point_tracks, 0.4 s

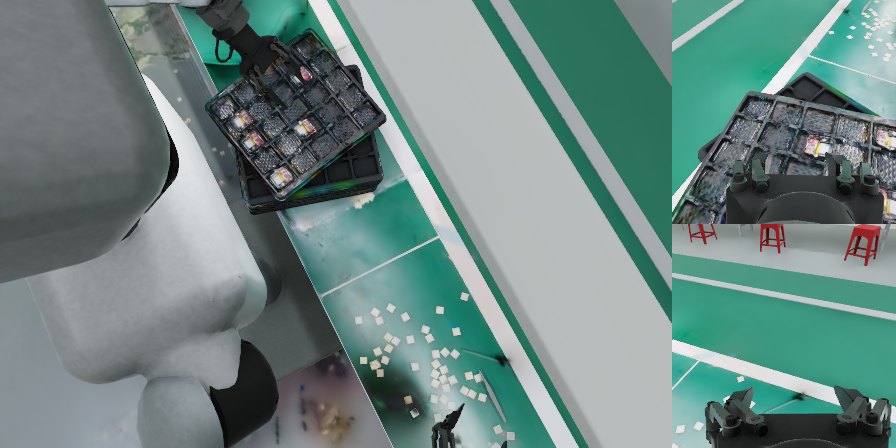R 245 335 866, 53 -47 70, 75 65 -14, 89. L -86 -260 1032, 56 50 66, -57 81 -14, 63. Camera 1144, 0 -18 -98
0: (456.5, 484.1, 0.782)
1: (457.6, 402.1, 0.873)
2: (509.4, 448.1, 0.859)
10: (252.5, 49.1, 0.953)
11: (280.6, 109.2, 1.026)
12: (304.7, 76.8, 1.038)

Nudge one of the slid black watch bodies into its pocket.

10: (270.7, 66.6, 0.970)
11: (284.4, 125.9, 1.049)
12: (312.7, 104.9, 1.057)
